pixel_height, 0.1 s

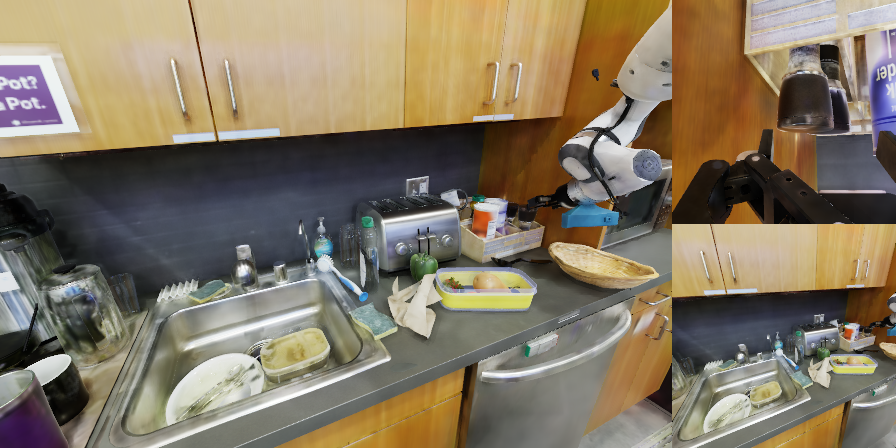R 678 303 879, 3 53 85, -100 0 4, 76. Camera 485, -2 34 94, 100 6 0

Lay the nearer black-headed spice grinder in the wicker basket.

R539208175500500500499
